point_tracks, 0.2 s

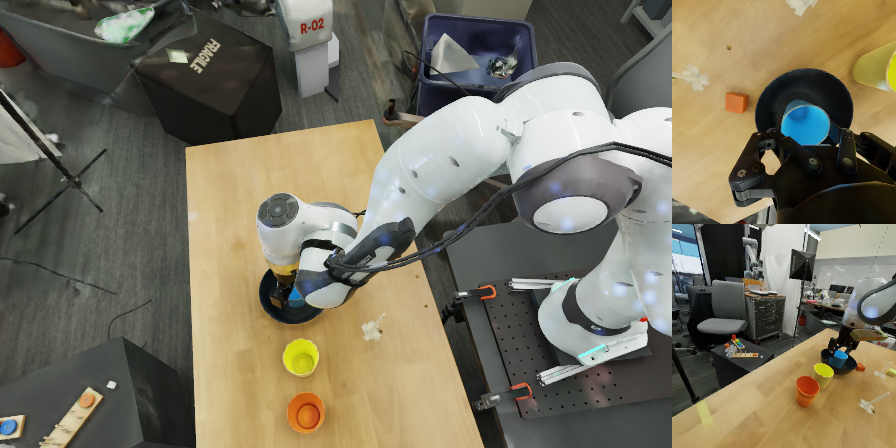R -98 148 992, -1 50 86, -43 78 -46, 77. Camera 1006, 0 -50 -86
0: (289.7, 265.7, 0.888)
1: (303.8, 269.8, 1.014)
2: (284.2, 305.0, 0.970)

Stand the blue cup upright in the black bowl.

0: (289.7, 265.7, 0.888)
1: (300.4, 275.9, 1.006)
2: (287.9, 298.4, 0.978)
